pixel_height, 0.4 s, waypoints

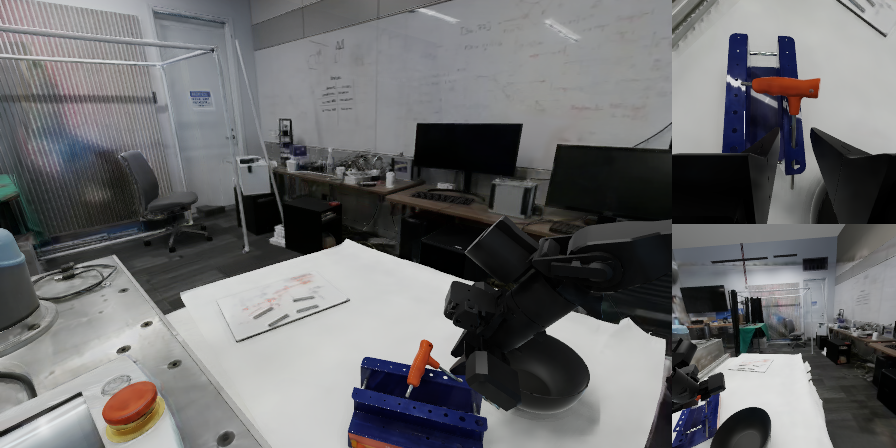R 175 364 394, -45 84 30, 35 -14 93, 28. Camera 490, -1 34 94, 100 2 0

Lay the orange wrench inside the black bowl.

R446370100502500501499
